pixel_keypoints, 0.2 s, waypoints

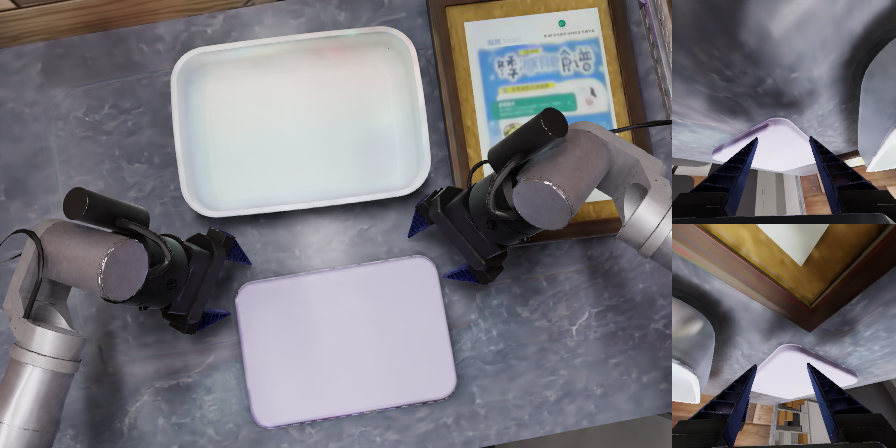R 136 41 964, -36 29 89, 66 75 2, 75. L -145 89 960, 40 17 90, 39 -92 1, 75. Camera 1011, 0 -11 -99

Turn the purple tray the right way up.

R639510506572509506615582506 L349581507413545506386641506
